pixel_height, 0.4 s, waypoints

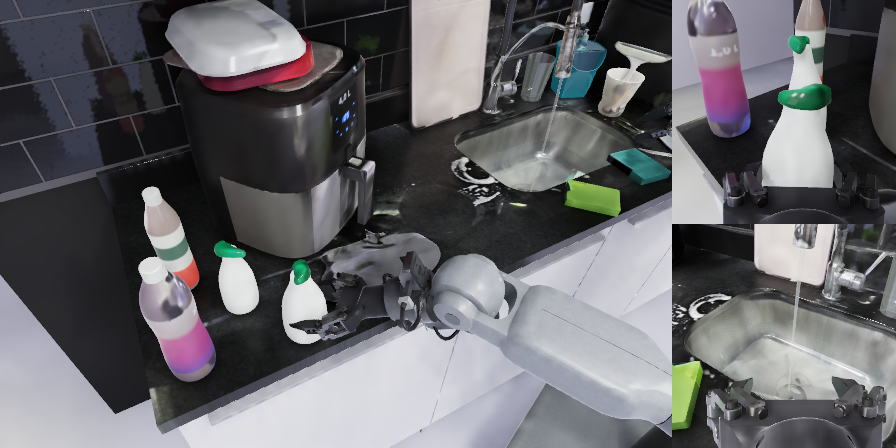R 709 563 922, -70 60 39, 49 0 87, 89. L -68 614 449, -86 44 25, 28 0 96, 74. Camera 842, -1 68 73, 100 2 0

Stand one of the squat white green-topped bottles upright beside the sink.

L303298257501500502483
